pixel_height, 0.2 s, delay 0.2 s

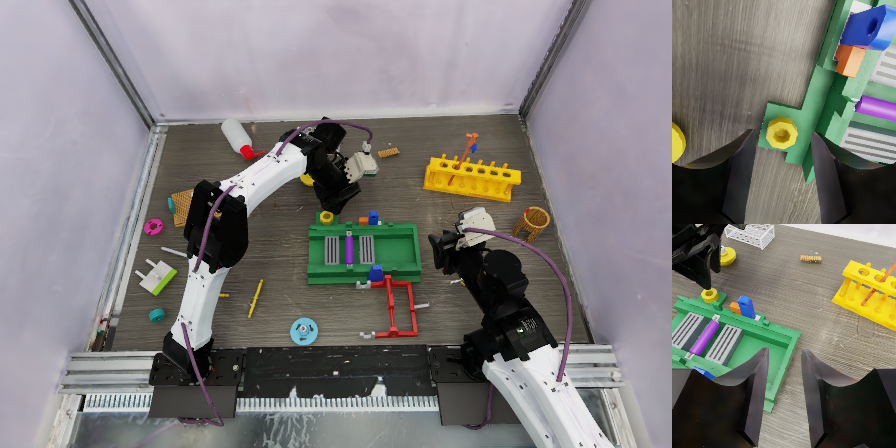R 191 749 397, -35 18 92, 94 -1 35, 28. L -27 869 562, 44 89 8, 26 -4 -96, 47. Camera 950, -3 87 50, 100 3 0

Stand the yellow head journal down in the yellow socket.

R440236201500500500501 L320176123512472488501
